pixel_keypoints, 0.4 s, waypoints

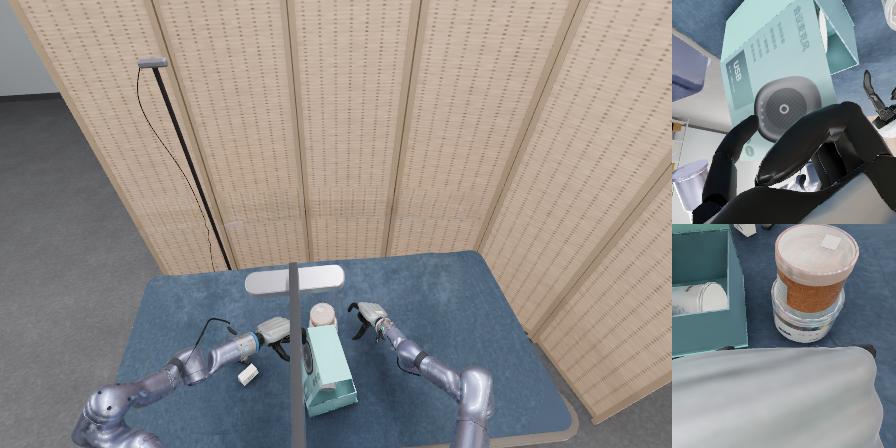R 61 360 1241, -74 53 41, -12 -71 70, 99, tips -17 70 141, -22 153 145, -31 82 98, -43 82 79, -60 84 69. L -113 381 1048, 68 68 26, 41 -66 63, 48, tips 1 83 131, 14 121 155, 20 80 97, 33 81 78, 48 86 68. Camera 1221, -2 -71 -71

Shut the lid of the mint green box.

R539625518516671514512623518t500500500i500499500 L451654529483676526474702532t500500500i500500500
